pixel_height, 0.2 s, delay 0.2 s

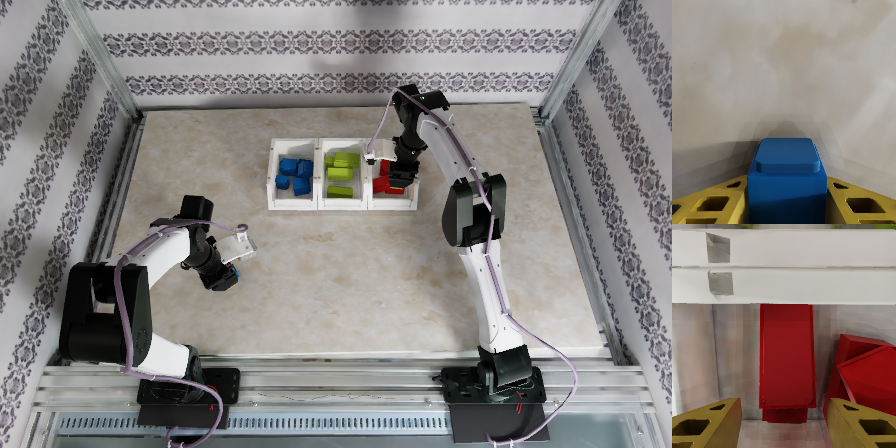R 131 896 647, -22 98 2, 0 -2 100, 41. L -260 934 404, 18 98 11, 53 0 -85, 31. Camera 960, -1 87 49, 100 1 0

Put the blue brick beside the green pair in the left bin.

R418178126512528500499 L242237082521519500469
